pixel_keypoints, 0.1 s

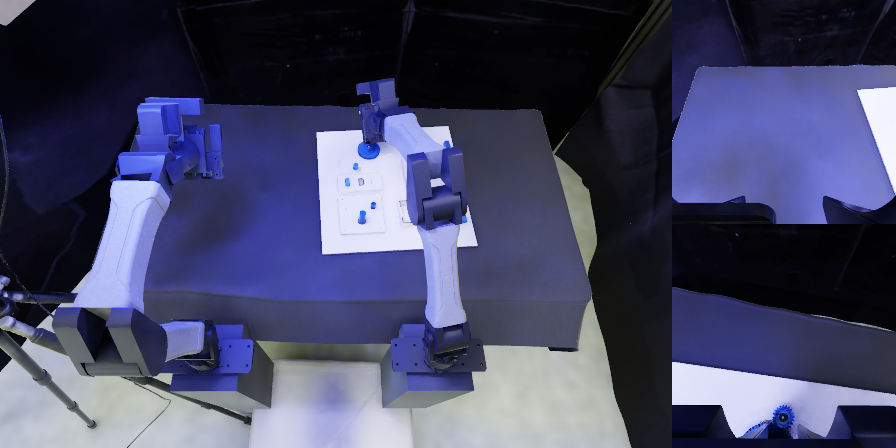R 103 -236 1131, -13 -23 97, 98 -17 9, 28. L -278 -118 844, 0 -34 94, 100 2 1, 73. Camera 917, 0 -47 -88

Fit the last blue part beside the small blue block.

R560350441537347443558342444 L346436500389416500344415500
